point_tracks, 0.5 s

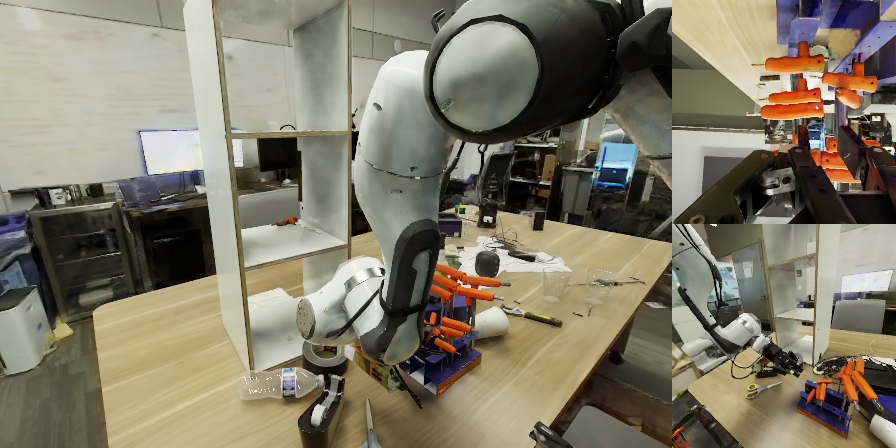R 206 236 764, 76 23 61, -58 -19 79, 23. Camera 627, -1 -96 -29
0: (390.4, 322.8, 0.691)
1: (431.4, 329.1, 0.747)
2: (416.8, 321.2, 0.781)

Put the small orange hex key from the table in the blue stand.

0: (393.8, 321.6, 0.685)
1: (436.0, 327.8, 0.739)
2: (421.2, 320.5, 0.773)
